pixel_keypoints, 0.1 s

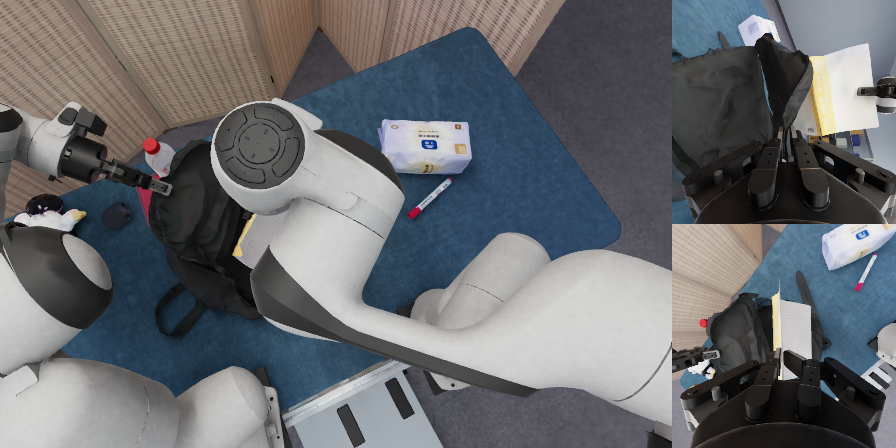R -99 -47 656, -12 4 99, 90 43 9, 7. L -324 -68 796, 90 34 28, 29 2 -96, 8. Camera 1036, 0 -28 -96

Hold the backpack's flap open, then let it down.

R435442501430452501442460501 L258409500325444505327446496
